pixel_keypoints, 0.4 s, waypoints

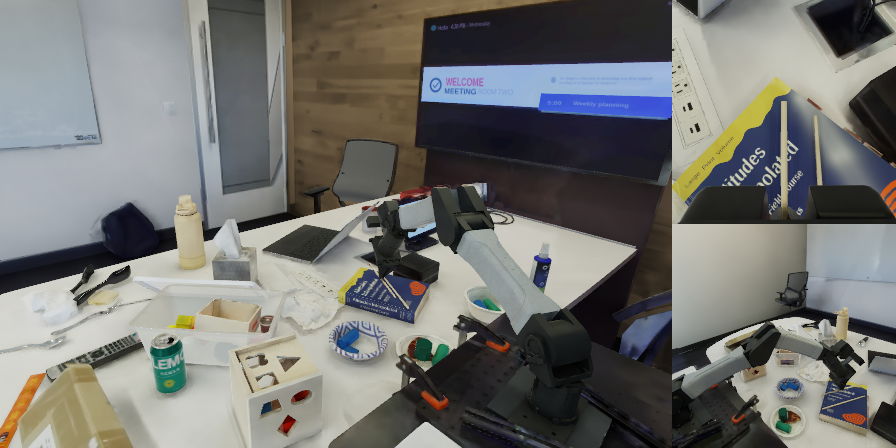R 139 159 1186, -19 54 82, 97 -4 26, 3. Camera 642, 3 -94 -34

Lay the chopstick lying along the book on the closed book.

R557566512544593512548592510
